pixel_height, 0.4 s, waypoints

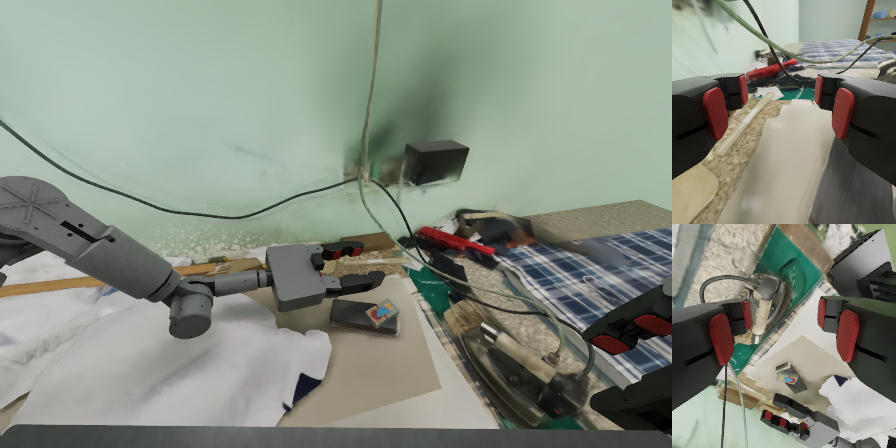R 420 391 156, -12 99 8, -61 -1 -79, 106. L 95 492 496, 89 22 39, 37 13 -92, 106. Base. Camera 608, 0 58 82, 100 0 0

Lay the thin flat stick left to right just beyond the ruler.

R608372217500500500500 L368262116500500500500 B520503488
